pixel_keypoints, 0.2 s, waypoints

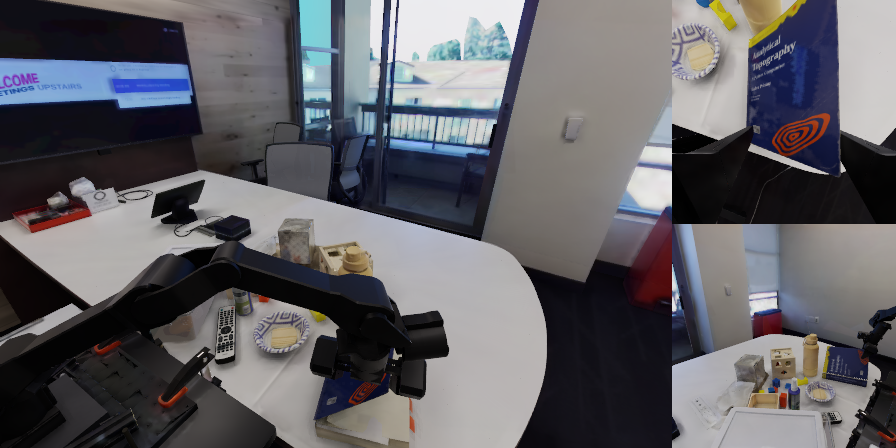R 56 284 554, 4 66 75, 97 14 -18, 86. Camera 648, -1 -90 -43

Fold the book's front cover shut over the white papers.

R540708501509728500563748503
